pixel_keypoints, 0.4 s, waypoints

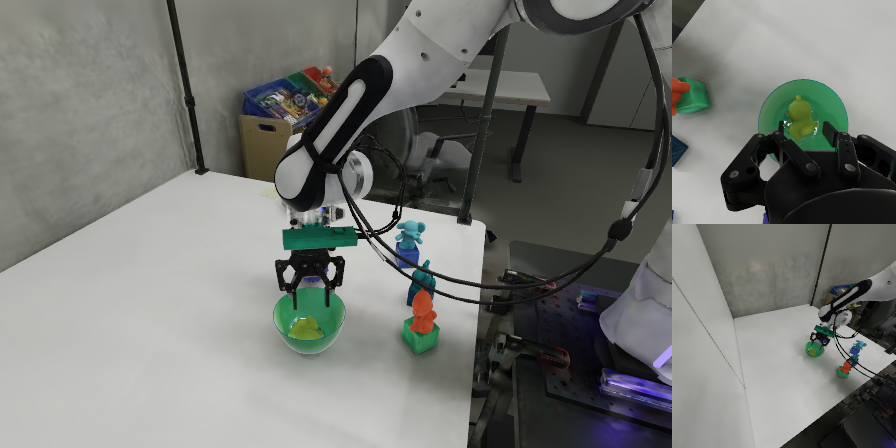R -52 166 752, 1 98 20, -98 5 -18, 63. Camera 641, 0 -85 -53

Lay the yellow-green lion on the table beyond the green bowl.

R470568522494646517451655511
